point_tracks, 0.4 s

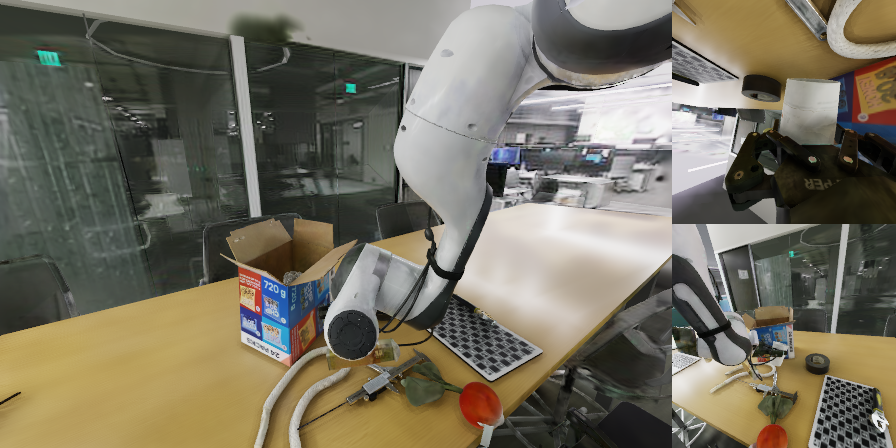R 34 210 712, 4 17 98, -99 15 1, 83. Camera 531, -3 -96 -29
0: (349.1, 310.3, 0.594)
1: (368.3, 301.1, 0.712)
2: (329.3, 306.8, 0.713)

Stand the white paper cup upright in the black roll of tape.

0: (360.5, 298.6, 0.641)
1: (382.4, 291.1, 0.750)
2: (345.5, 291.9, 0.767)
